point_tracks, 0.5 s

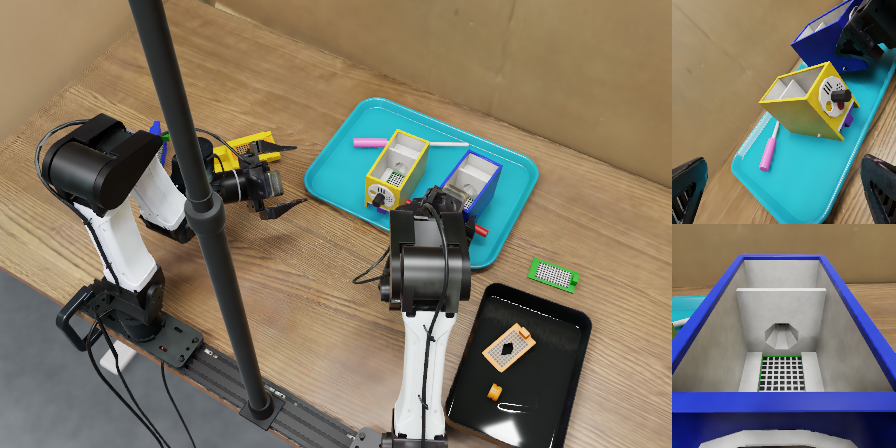R 214 -23 1216, 56 -49 67, 82 47 -34, 70. L -74 -87 1180, 93 -20 30, 19 98 8, 89. Camera 1067, -1 -56 -83
0: (422.4, 245.6, 1.136)
1: (432.1, 200.2, 1.231)
2: (475.7, 223.1, 1.201)
10: (227.6, 187.4, 1.145)
11: (300.2, 204.9, 1.185)
12: (288.3, 144.1, 1.176)

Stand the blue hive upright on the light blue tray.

0: (422.2, 250.8, 1.152)
1: (441.9, 210.7, 1.239)
2: (464.9, 223.2, 1.223)
10: (218.7, 169.7, 1.125)
11: (287.5, 191.3, 1.188)
12: (278.0, 129.7, 1.178)
